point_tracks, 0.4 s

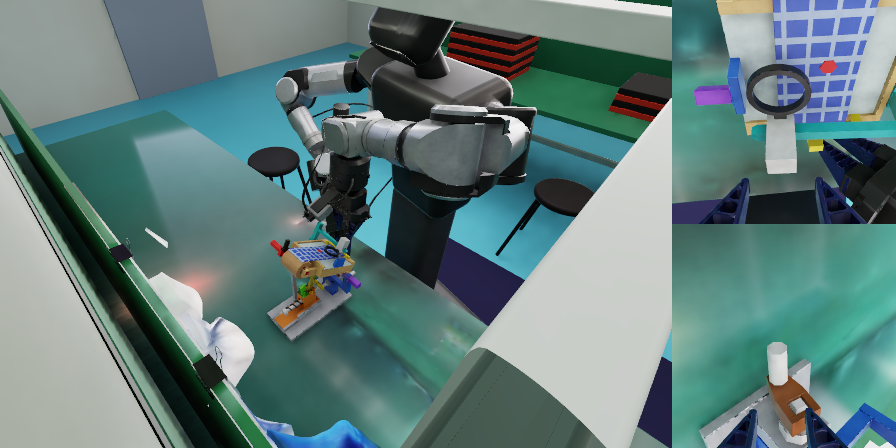R 30 101 1111, 23 97 -1, 50 -13 -86, 29. L 22 18 920, -8 76 64, -65 -53 55, 40. Camera 871, 0 -76 -65
0: (336.7, 218.9, 1.112)
1: (341.6, 257.2, 1.132)
2: (349.9, 256.4, 1.090)
10: (349.5, 192.7, 0.843)
11: (337.1, 224.9, 0.937)
12: (352.6, 237.5, 0.904)

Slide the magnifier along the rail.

0: (336.8, 218.9, 1.113)
1: (341.6, 257.2, 1.133)
2: (350.0, 256.4, 1.090)
10: (349.0, 198.0, 0.854)
11: (336.6, 229.5, 0.947)
12: (352.2, 242.1, 0.914)
